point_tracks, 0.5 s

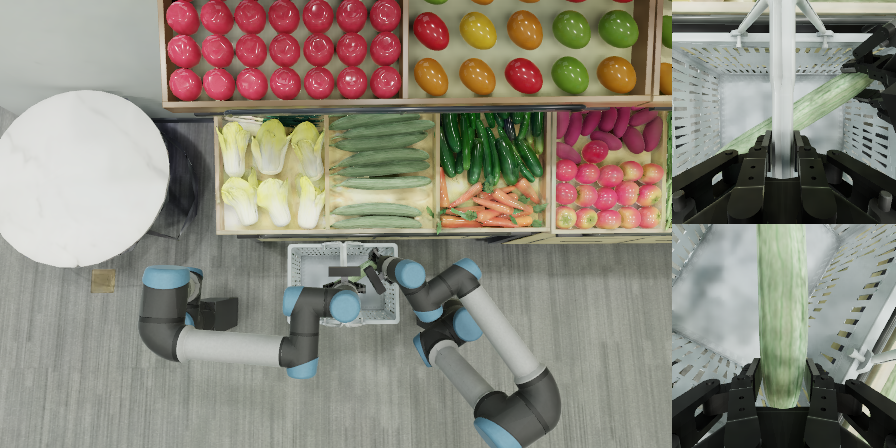R 137 137 1356, -25 -1 97, -51 -85 -14, 37. L 25 193 1241, 0 -4 100, 100 -1 0, 17. Camera 1651, 0 -14 -99
0: (388.6, 267.4, 1.240)
1: (379.5, 270.3, 1.360)
2: (371.3, 256.6, 1.352)
10: (344.5, 292.7, 1.121)
11: (349.7, 284.5, 1.241)
12: (338.0, 284.6, 1.241)

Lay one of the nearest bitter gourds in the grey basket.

0: (377.3, 277.3, 1.365)
1: (370.5, 276.0, 1.484)
2: (368.3, 271.3, 1.483)
10: (344.5, 292.8, 1.122)
11: (346.9, 284.5, 1.241)
12: (340.6, 284.6, 1.241)
